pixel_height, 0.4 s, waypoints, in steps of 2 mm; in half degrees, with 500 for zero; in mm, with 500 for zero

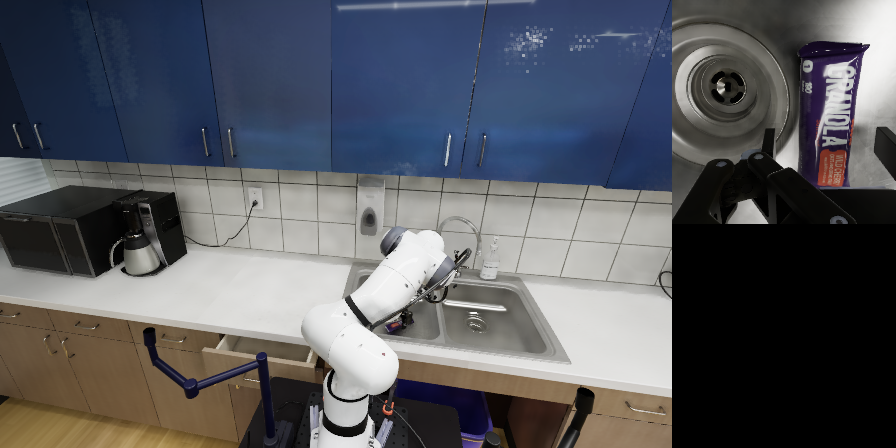R 283 994 1167, 0 100 0, 42 0 -91, 75. Camera 1069, 0 40 92, 100 0 0

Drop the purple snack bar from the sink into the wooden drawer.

R399323038500500500460
